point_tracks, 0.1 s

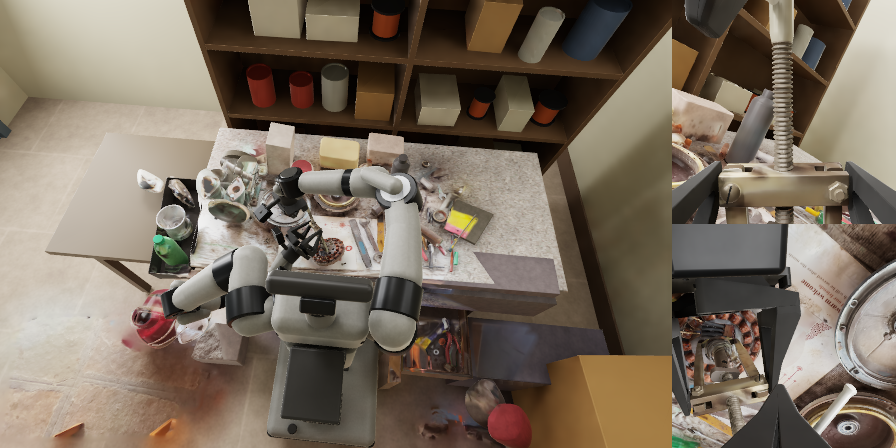R -131 -27 1131, 7 54 84, -57 -67 48, 0. L -70 13 1174, 68 -73 -1, 49 47 -74, 64. Camera 1178, 2 -48 -88
0: (287.1, 191.9, 1.030)
1: (295.8, 217.5, 1.126)
2: (292.6, 213.3, 1.136)
10: (289.5, 255.2, 1.176)
11: (320.4, 234.4, 1.143)
12: (308.9, 222.2, 1.205)

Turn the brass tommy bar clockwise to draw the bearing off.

0: (288.4, 185.5, 1.048)
1: (296.6, 211.4, 1.144)
2: (293.4, 207.3, 1.154)
10: (289.4, 255.7, 1.175)
11: (317.7, 232.1, 1.160)
12: (311.9, 225.8, 1.191)
